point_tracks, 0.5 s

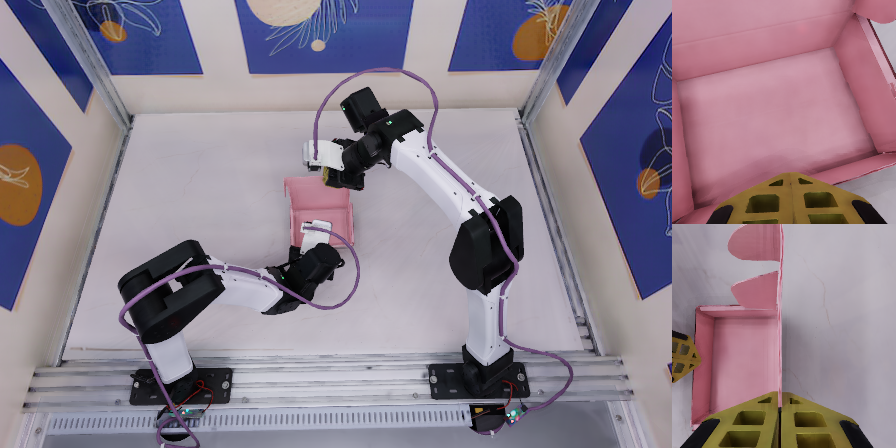R -18 -98 941, -56 29 78, -5 -95 31, 1. L -39 47 1026, 17 -45 88, 98 19 -9, 0. Camera 955, 0 -51 -86
0: (361.6, 155.9, 0.848)
1: (327.8, 183.1, 0.938)
2: (327.4, 174.1, 0.944)
10: (308.1, 272.3, 0.921)
11: (323.7, 245.0, 1.025)
12: (315.3, 243.4, 1.027)

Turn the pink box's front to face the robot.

0: (360.7, 149.7, 0.880)
1: (329.3, 182.8, 0.963)
2: (328.7, 175.1, 0.972)
10: (308.7, 272.1, 0.921)
11: (324.4, 244.4, 1.025)
12: (316.1, 242.8, 1.027)
